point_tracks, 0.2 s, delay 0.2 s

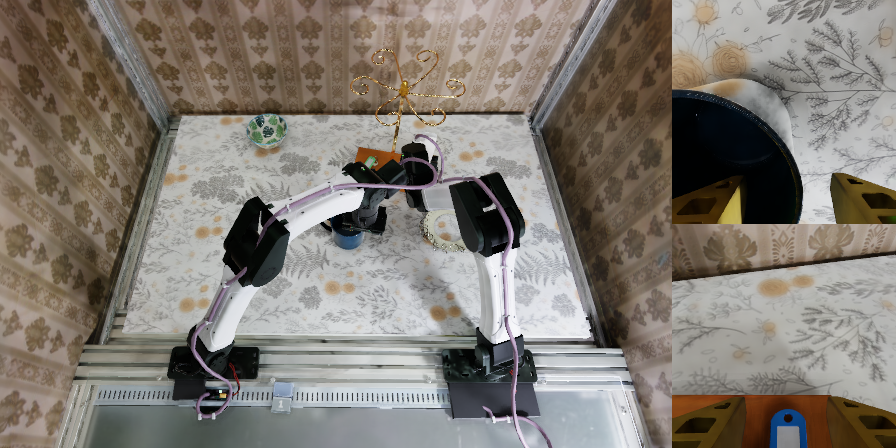R 235 -190 1151, 22 -54 81, 97 19 -13, 39. L 68 8 1013, 4 33 94, 98 17 -10, 39. Camera 966, -2 -49 -87
0: (417.3, 175.7, 1.054)
1: (409.1, 154.9, 1.155)
2: (430.2, 158.4, 1.147)
10: (364.9, 209.5, 0.900)
11: (375.4, 229.2, 1.010)
12: (351.7, 225.1, 1.016)

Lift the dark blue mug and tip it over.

0: (417.3, 175.7, 1.054)
1: (409.0, 154.9, 1.155)
2: (430.3, 158.4, 1.147)
10: (365.8, 210.7, 0.913)
11: (377.1, 228.9, 1.024)
12: (353.5, 225.3, 1.030)
